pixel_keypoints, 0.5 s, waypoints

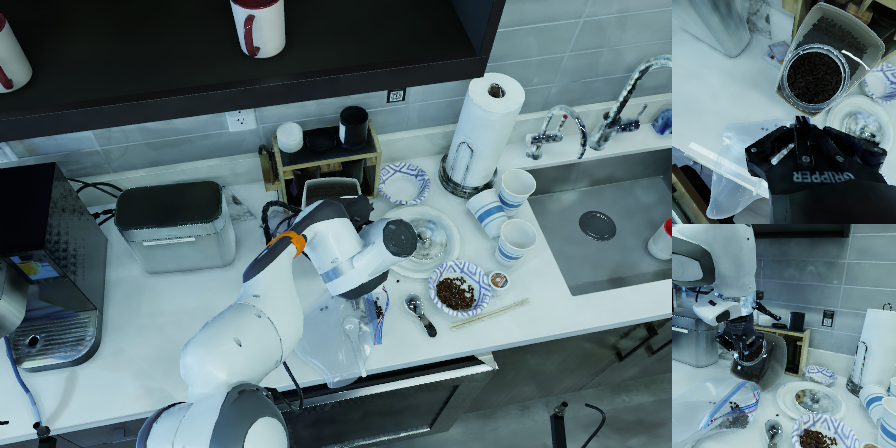R 25 75 1255, -25 15 96, 80 -53 29, 6. Camera 1251, 0 -54 -84

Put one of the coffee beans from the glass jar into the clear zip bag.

R578551518545583498547572500
